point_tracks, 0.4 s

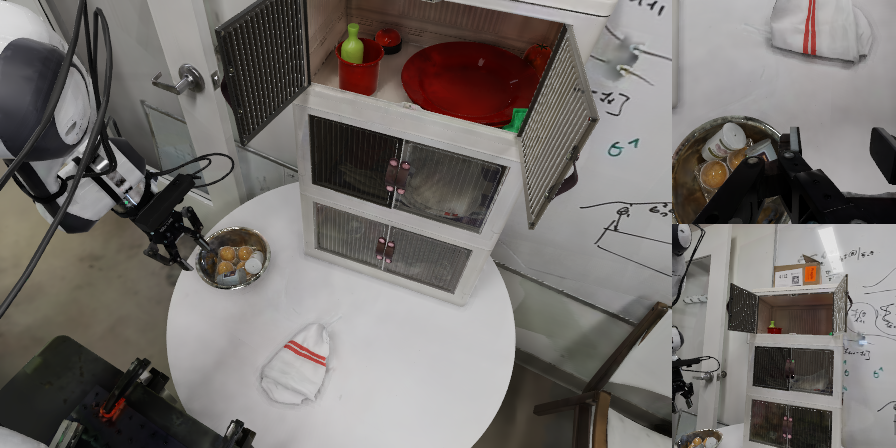R -306 73 993, 52 67 53, -47 74 -49, 53. Camera 1100, 0 -60 -80
0: (157.1, 220.1, 0.929)
1: (206.8, 244.5, 1.011)
2: (186.3, 270.4, 0.975)

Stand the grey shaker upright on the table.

0: (177.4, 231.8, 1.063)
1: (218.5, 249.2, 1.152)
2: (211.6, 269.9, 1.107)
